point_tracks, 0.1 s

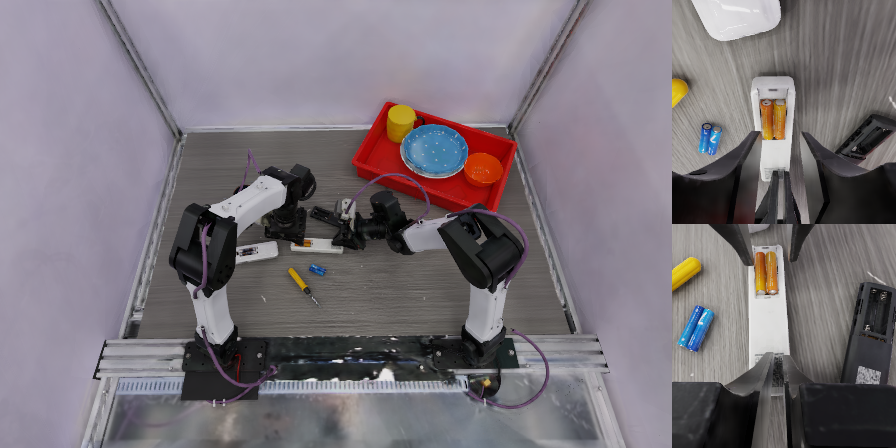R -1 44 1026, -90 11 41, 13 -86 50, 7. L -103 34 1018, -11 47 88, 5 -88 48, 31. Camera 953, -2 -49 -87
0: (376.6, 235.9, 0.977)
1: (335.1, 244.1, 1.020)
2: (336.4, 235.6, 1.033)
10: (300.0, 214.8, 0.913)
11: (299.6, 228.0, 1.030)
12: (297.9, 244.5, 1.006)

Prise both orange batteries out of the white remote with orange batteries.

0: (378.2, 242.2, 0.986)
1: (338.1, 252.9, 1.032)
2: (339.2, 244.5, 1.047)
10: (300.9, 218.8, 0.925)
11: (300.2, 232.3, 1.041)
12: (298.3, 248.3, 1.016)
